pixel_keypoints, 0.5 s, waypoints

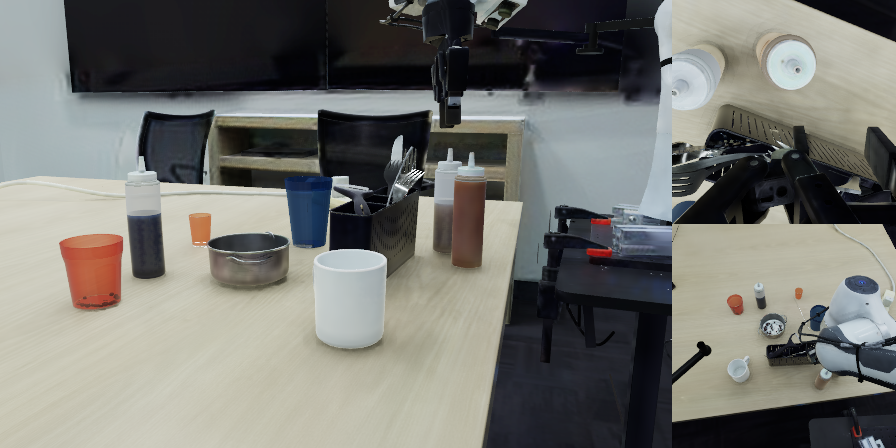R 168 -154 862, 4 100 7, 2 7 -100, 40. Camera 257, 0 -98 -21

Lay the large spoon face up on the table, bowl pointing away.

R618239529592356492600337498
